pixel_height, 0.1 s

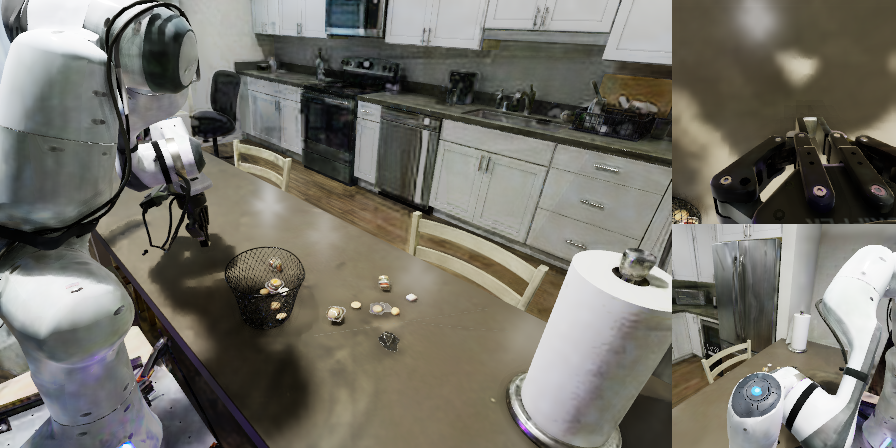R -354 552 909, 14 99 2, -6 -1 100, 15. Camera 590, 2 47 88, 100 -4 0

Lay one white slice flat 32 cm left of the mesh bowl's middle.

R203244026500500500490
